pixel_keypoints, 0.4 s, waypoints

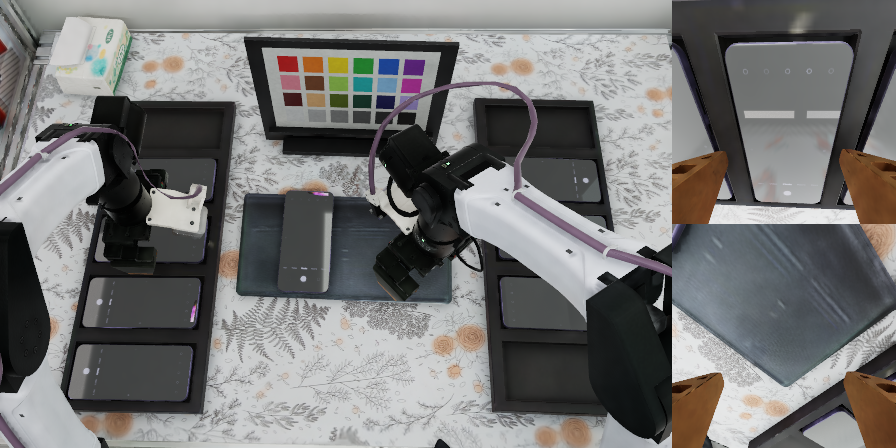R 123 50 853, -2 38 92, 74 -61 27, 96. L -275 11 908, 2 39 92, -2 92 -39, 89. Camera 863, -2 -42 -91

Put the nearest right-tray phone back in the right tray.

R500469523456530533540512508 L289459500311561501320463499
